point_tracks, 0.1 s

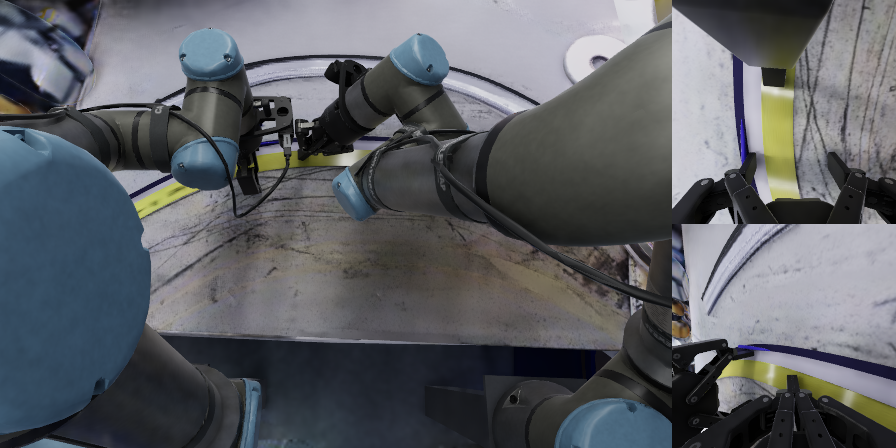R -62 -135 825, -60 29 75, 80 16 58, 0. L -156 -103 830, 3 37 93, 12 92 -37, 87. Camera 752, -2 -33 -95
0: (341.4, 124.2, 0.735)
1: (298.9, 151.8, 0.820)
2: (307.7, 154.5, 0.831)
10: (240.5, 136.1, 0.718)
11: (256.6, 195.7, 0.810)
12: (253.8, 146.8, 0.849)

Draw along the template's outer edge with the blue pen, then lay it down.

10: (239.8, 130.4, 0.721)
11: (255.9, 190.6, 0.813)
12: (253.1, 142.2, 0.853)
